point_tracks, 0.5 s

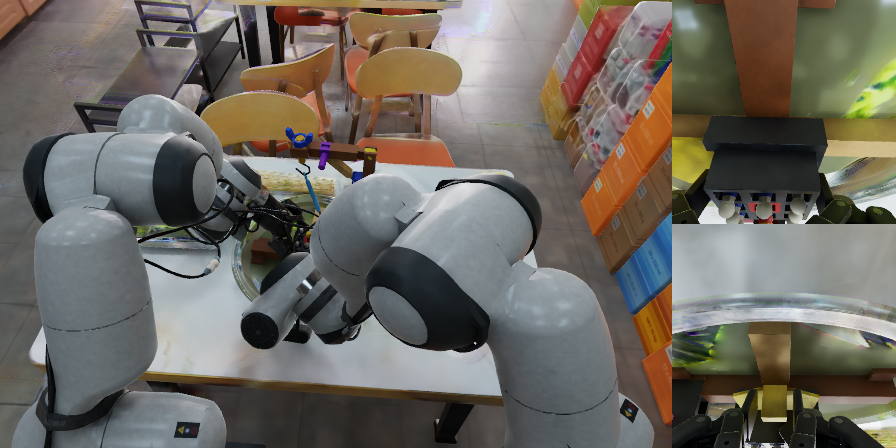R -88 136 1080, 11 -12 99, -99 -13 10, 33. L -80 50 1145, 62 56 55, 17 -78 61, 85. Camera 952, 0 -63 -78
0: (289.6, 292.6, 0.962)
1: (310.8, 280.7, 1.078)
2: (289.5, 277.6, 1.083)
10: (273.3, 216.9, 1.079)
11: (309.5, 227.3, 1.177)
12: (301.2, 259.8, 1.114)

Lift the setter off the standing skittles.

0: (289.8, 291.7, 0.958)
1: (311.5, 280.5, 1.073)
2: (290.0, 277.4, 1.079)
10: (273.3, 217.0, 1.079)
11: (309.5, 227.3, 1.177)
12: (301.1, 259.9, 1.113)
